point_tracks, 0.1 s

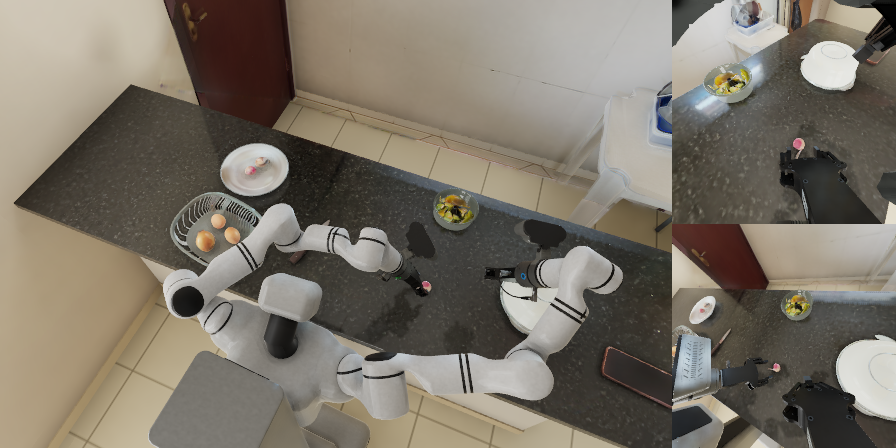R 373 127 1077, -24 14 96, 96 18 22, 0. L 228 160 1195, 46 34 82, 32 80 -51, 51. Camera 1146, 0 -54 -84
0: (520.0, 274.4, 0.962)
1: (484.7, 275.3, 1.075)
2: (491.9, 276.6, 1.080)
10: (405.3, 271.9, 1.096)
11: (425.6, 294.4, 1.176)
12: (414.8, 271.9, 1.213)

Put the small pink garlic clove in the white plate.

10: (408.4, 273.3, 1.107)
11: (428.3, 295.8, 1.187)
12: (417.3, 273.1, 1.224)
